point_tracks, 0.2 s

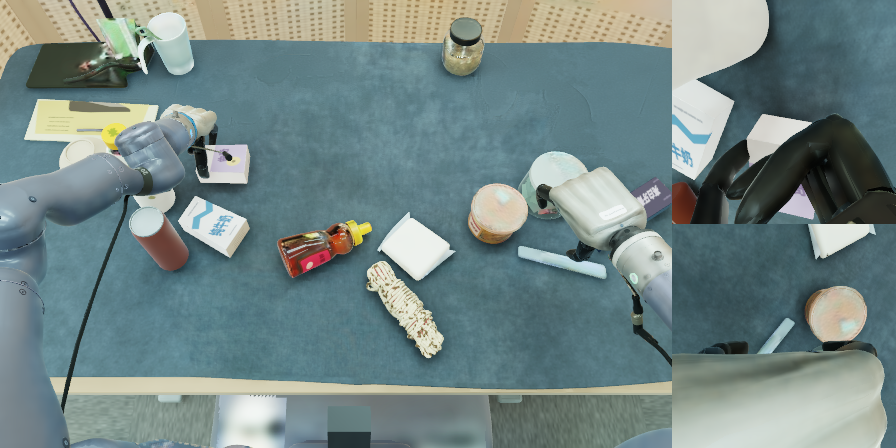R 324 6 773, -15 37 92, -38 -88 29, 69, tips -16 82 132, -24 141 143, -35 75 101, -46 77 80, -64 76 77. L -237 -114 986, 19 63 75, 0 -77 64, 60, tips 4 84 132, 17 136 147, 28 73 101, 37 82 77, 52 86 66. Camera 872, -2 -44 -90
0: (611.4, 192.7, 0.662)
1: (575.8, 255.6, 0.759)
2: (544.6, 201.3, 0.786)
3: (-0.016, 0.082, 0.132)
4: (-0.024, 0.141, 0.143)
5: (-0.035, 0.075, 0.101)
6: (-0.046, 0.077, 0.080)
7: (-0.064, 0.076, 0.077)
10: (181.0, 110.9, 0.895)
11: (210.7, 147.6, 1.011)
12: (204.1, 177.8, 0.960)
13: (0.004, 0.084, 0.132)
14: (0.017, 0.136, 0.147)
15: (0.028, 0.073, 0.101)
16: (0.037, 0.082, 0.077)
17: (0.052, 0.086, 0.066)

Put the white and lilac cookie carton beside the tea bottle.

0: (603.8, 192.5, 0.647)
1: (575.8, 256.3, 0.745)
2: (534.9, 199.9, 0.770)
3: (-0.016, 0.083, 0.131)
10: (184.5, 118.0, 0.911)
11: (212.0, 161.6, 1.012)
12: (209.0, 174.9, 0.989)
